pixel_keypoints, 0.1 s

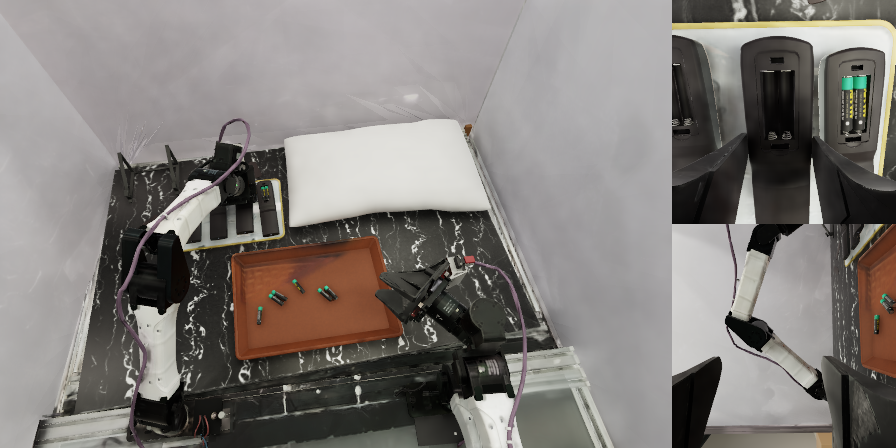R 99 118 729, -73 -57 37, 1 53 85, 82. L -266 -74 1062, -4 -8 100, 99 -14 3, 49. Camera 917, -1 -52 -85

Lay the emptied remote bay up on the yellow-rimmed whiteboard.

R601651500553573496548605503 L400469517413466514404468515
